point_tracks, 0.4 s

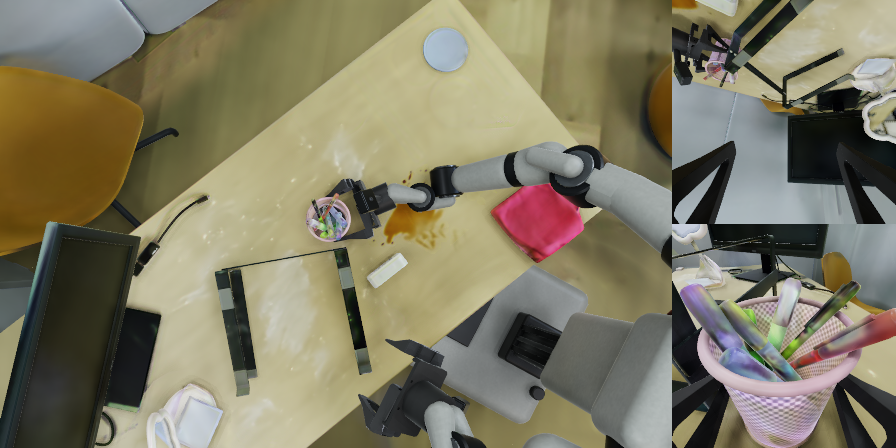R -9 -8 1154, -91 38 15, -38 -92 7, 84. L 65 222 835, -54 -22 81, -45 89 -6, 89. Camera 1200, 0 -7 -100
0: (384.6, 197.7, 1.135)
1: (340.9, 243.2, 1.150)
2: (322.2, 197.3, 1.157)
10: (433.3, 410.5, 0.737)
11: (363.0, 404.2, 0.832)
12: (395.3, 338.6, 0.838)

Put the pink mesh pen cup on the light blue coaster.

0: (385.1, 194.6, 1.121)
1: (339.2, 238.3, 1.135)
2: (322.3, 194.5, 1.141)
10: (433.3, 410.5, 0.737)
11: (363.1, 404.2, 0.832)
12: (395.2, 338.6, 0.838)
